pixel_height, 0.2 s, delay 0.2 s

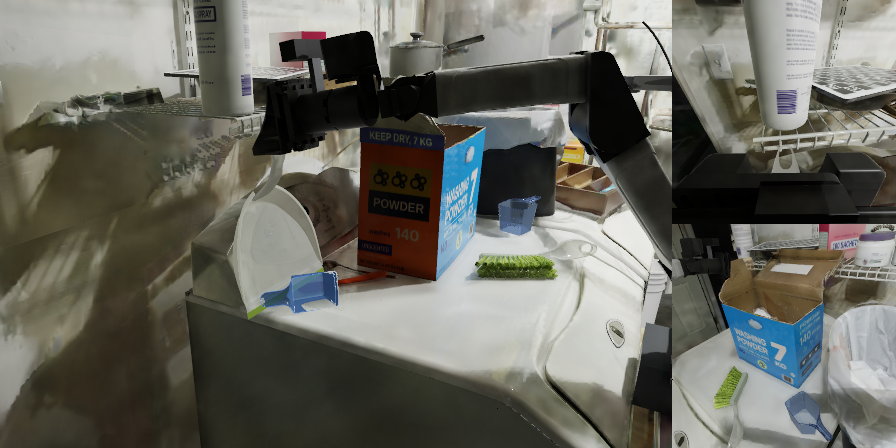R -110 150 815, -83 18 53, 54 0 84, 29. Camera 403, 0 32 95, 100 0 0

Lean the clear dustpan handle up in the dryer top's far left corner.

R264158239498500497471
